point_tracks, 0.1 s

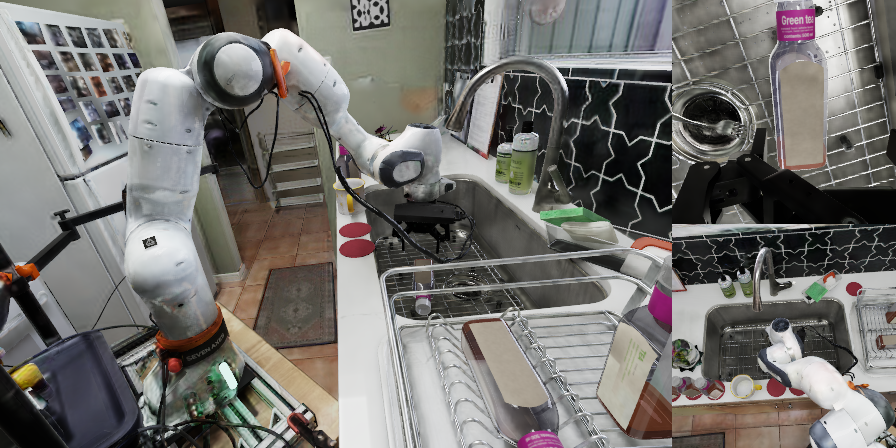R 235 75 919, 10 87 47, -95 -6 32, 87. Camera 675, -13 -89 -44
0: (421.1, 212.5, 0.862)
1: (440.5, 252.6, 0.902)
2: (400.9, 249.2, 0.936)

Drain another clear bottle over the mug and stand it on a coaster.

0: (422.3, 221.8, 0.868)
1: (442.7, 260.2, 0.909)
2: (403.0, 259.0, 0.938)
